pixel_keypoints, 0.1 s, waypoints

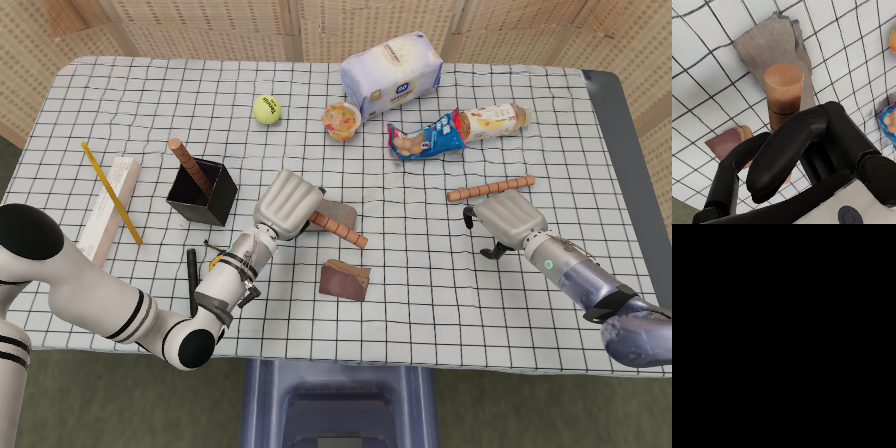R 274 27 688, -25 44 86, -36 -87 34, 45, tips -9 87 126, -20 126 145, -22 77 84, -37 81 73, -51 82 59. L -49 -19 668, 31 18 93, 47 -88 1, 22, tips -4 93 120, 16 114 145, 16 79 82, 31 83 70, 47 86 60. Camera 739, -1 -36 -93

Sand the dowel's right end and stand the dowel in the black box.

R684477501650545499632497501t500501499 L455484444482488458475500462t500500501i500501500
